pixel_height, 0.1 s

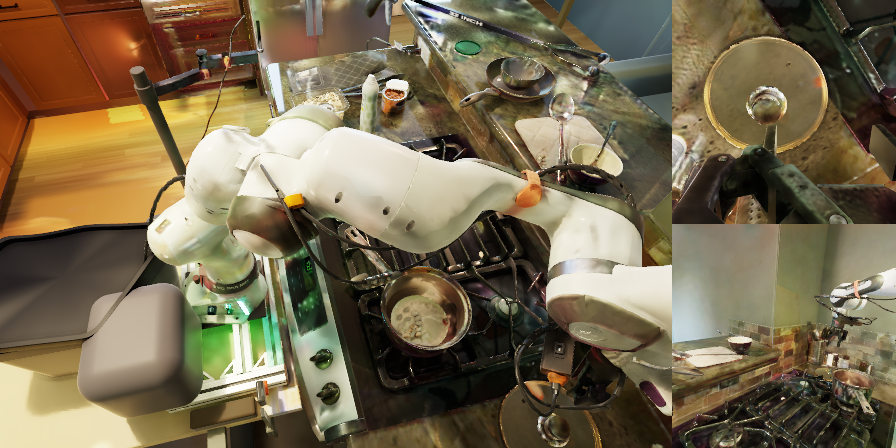R 404 690 198, 8 100 4, 40 -7 92, 70. Camera 1105, 0 80 60, 100 0 0

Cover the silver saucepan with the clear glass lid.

R579412344499513507499
